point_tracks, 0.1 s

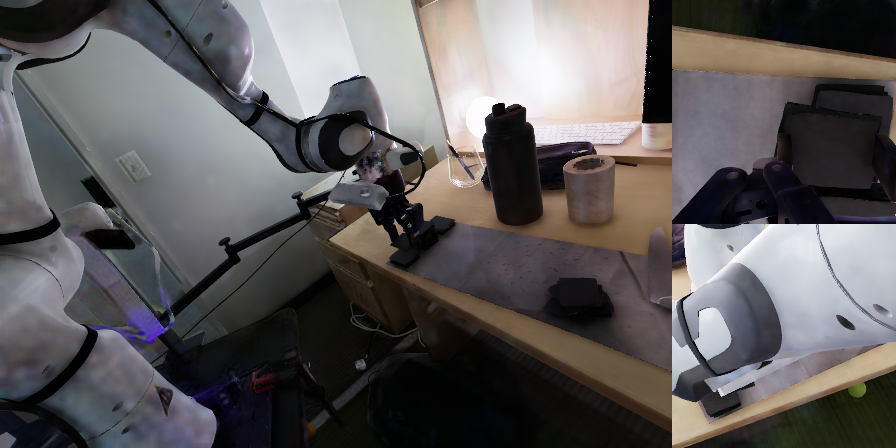R 149 33 720, 37 82 43, -60 -15 79, 51. Camera 457, -38 -82 -42
0: (387.5, 192.0, 0.669)
1: (416.6, 242.3, 0.692)
2: (392.0, 236.3, 0.748)

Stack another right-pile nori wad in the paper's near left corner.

0: (381.7, 200.1, 0.702)
1: (404.1, 245.7, 0.740)
2: (393.6, 243.6, 0.764)
